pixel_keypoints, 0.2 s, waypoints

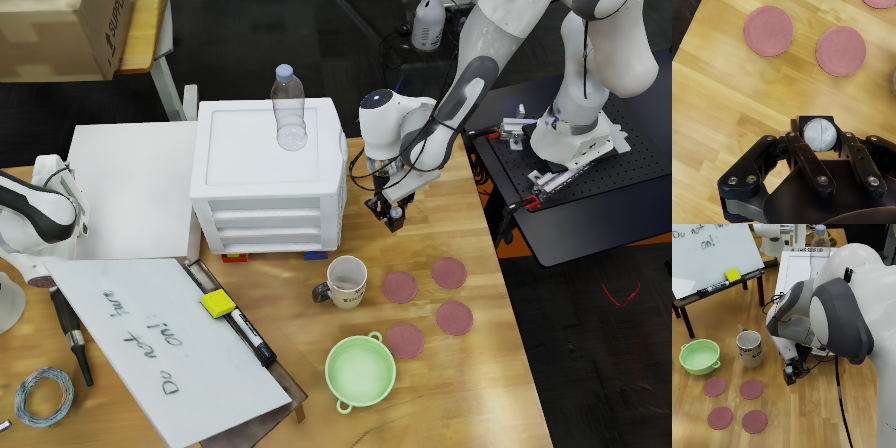R 146 -13 1364, 19 72 67, -84 47 -27, 36. Camera 1255, 0 -52 -86

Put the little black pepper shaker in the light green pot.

R555433488563486485556492493
